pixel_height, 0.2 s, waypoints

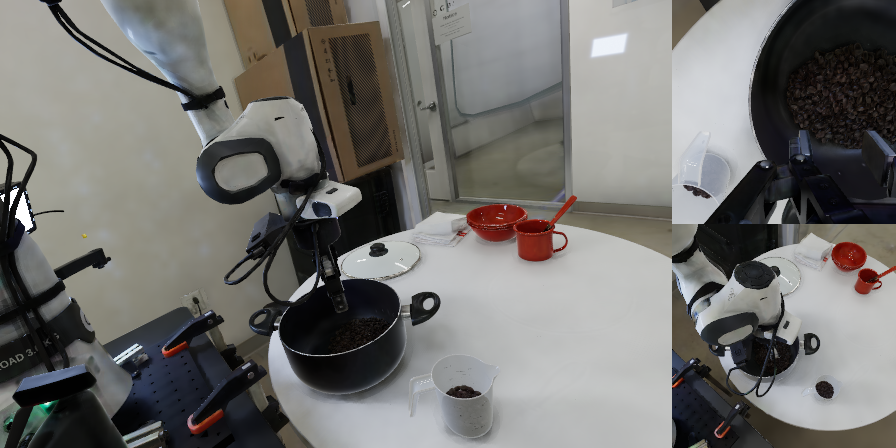R -71 311 516, 3 100 1, -13 0 99, 44. Camera 474, -8 32 94, 97 24 0

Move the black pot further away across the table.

R329321165500513503501
